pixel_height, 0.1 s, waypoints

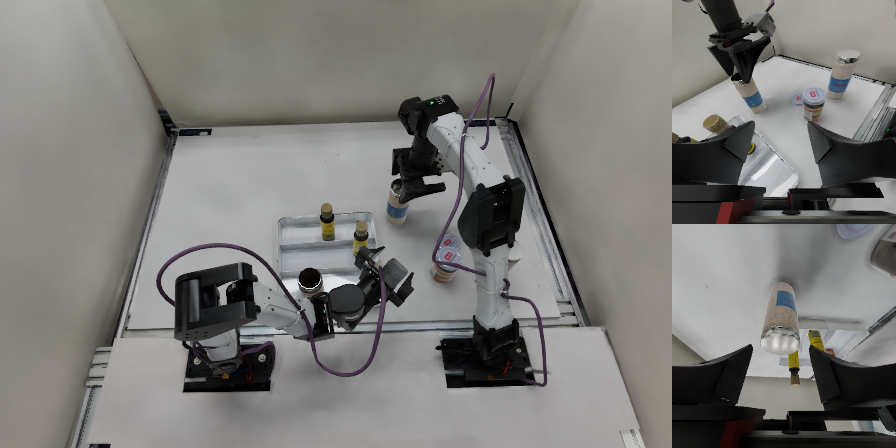R 151 793 584, 0 100 0, 14 0 -99, 86. L 119 790 366, 67 1 74, 73 15 -67, 85. Camera 950, -2 86 51, 100 2 0

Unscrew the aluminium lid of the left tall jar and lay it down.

R401187154500500500501 L396263160500500500501
